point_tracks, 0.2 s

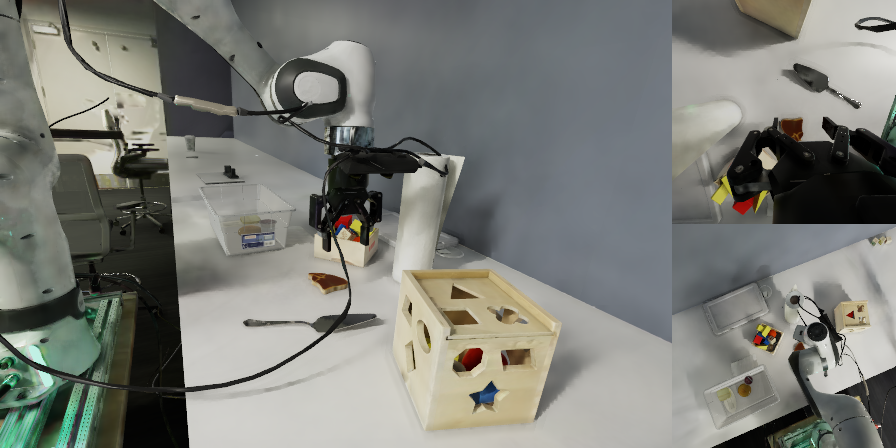R 19 43 637, -3 97 24, -87 9 -49, 79. Camera 350, 5 -95 -31
0: (348.4, 183.2, 0.608)
1: (367.5, 243.3, 0.661)
2: (322.8, 249.8, 0.612)

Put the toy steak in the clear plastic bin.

0: (342.5, 190.7, 0.631)
1: (360.1, 246.7, 0.690)
2: (318.0, 254.4, 0.639)
